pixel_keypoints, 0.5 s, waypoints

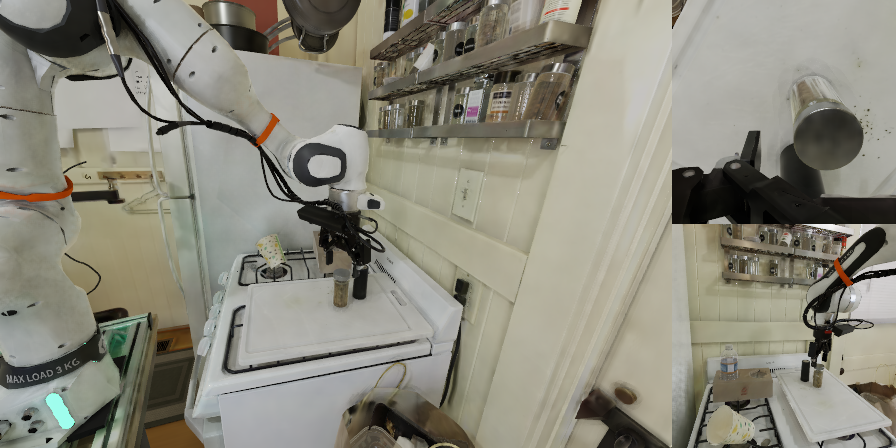R 16 120 664, -5 95 32, -73 -25 63, 87. Camera 470, 5 -95 -32

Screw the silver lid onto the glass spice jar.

R509508504516580523496567485
